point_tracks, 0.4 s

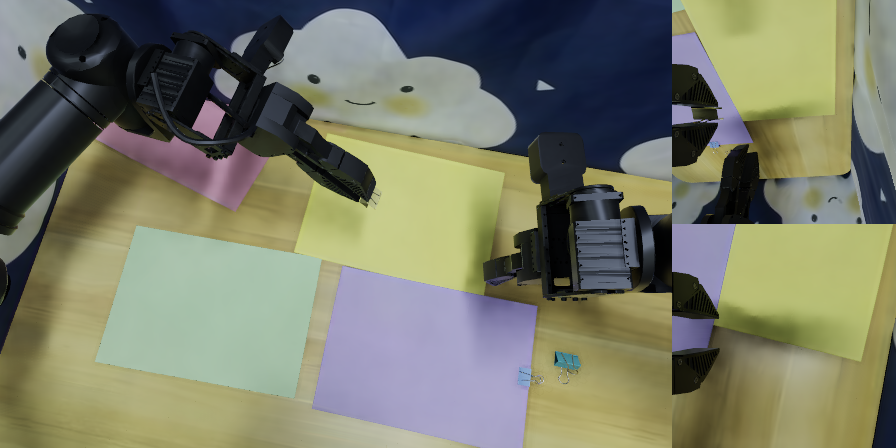R 237 70 720, -3 23 97, 100 0 3, 29. L 30 -46 660, 69 46 56, 62 2 -79, 16. Camera 793, 0 -29 -96
0: (546.3, 260.9, 0.604)
1: (491.6, 275.1, 0.720)
2: (527.1, 275.1, 0.721)
10: (288.2, 135.0, 0.594)
11: (369.0, 187.0, 0.646)
12: (350.4, 188.1, 0.674)

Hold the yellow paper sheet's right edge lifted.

0: (535.9, 244.3, 0.621)
1: (487.2, 260.9, 0.738)
2: (521.4, 268.1, 0.736)
10: (265.7, 99.9, 0.587)
11: (349.2, 153.3, 0.642)
12: (331.6, 156.2, 0.669)
